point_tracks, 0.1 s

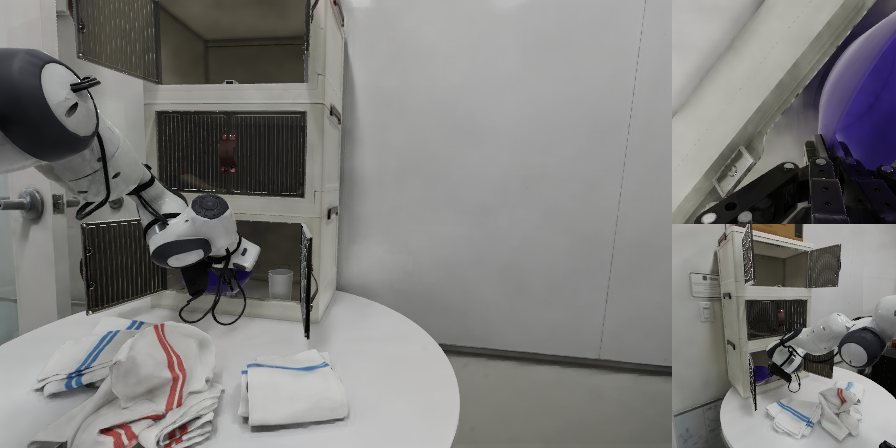R -294 172 928, -11 63 77, -51 -70 50, 5. Camera 347, 3 -99 -12
0: (225.3, 261.9, 0.836)
1: (233.4, 288.4, 0.922)
2: (230.3, 281.4, 0.934)

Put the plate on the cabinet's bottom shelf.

0: (227.3, 262.0, 0.836)
1: (234.6, 287.9, 0.923)
2: (232.1, 282.2, 0.933)
